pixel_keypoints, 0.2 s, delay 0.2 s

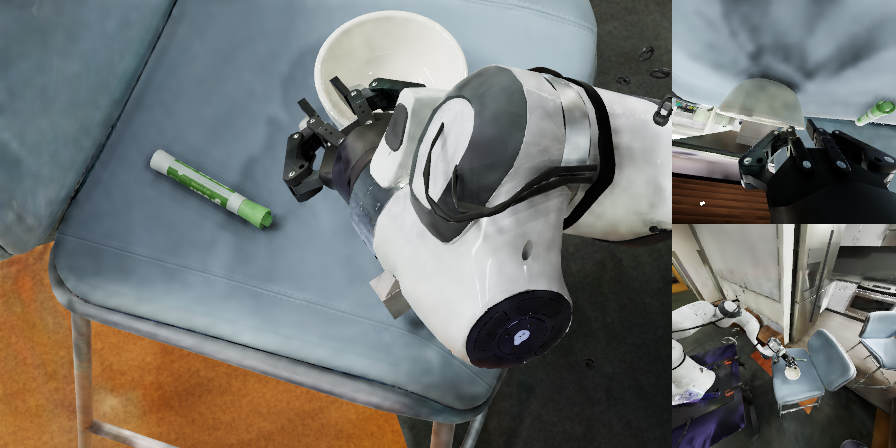R -8 -104 915, -34 -49 80, -83 56 -1, 29. Camera 823, 0 -46 -89

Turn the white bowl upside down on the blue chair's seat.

R542409497500307498481327498
